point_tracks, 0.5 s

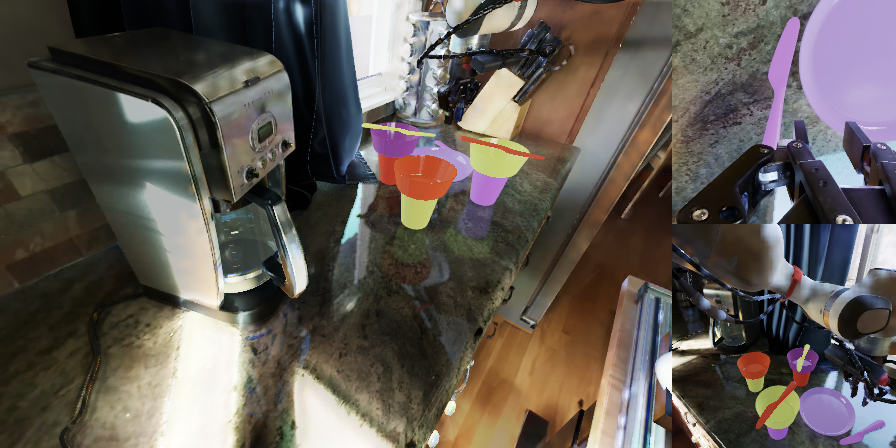R 326 -293 901, 3 77 64, -86 35 -37, 34. Camera 428, 1 -79 -61
0: (463.0, 72.1, 0.824)
1: (460.5, 116.1, 0.911)
2: (446.4, 120.5, 0.891)

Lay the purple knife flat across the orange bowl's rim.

0: (463.5, 82.4, 0.871)
1: (460.8, 124.6, 0.953)
2: (446.3, 127.6, 0.935)
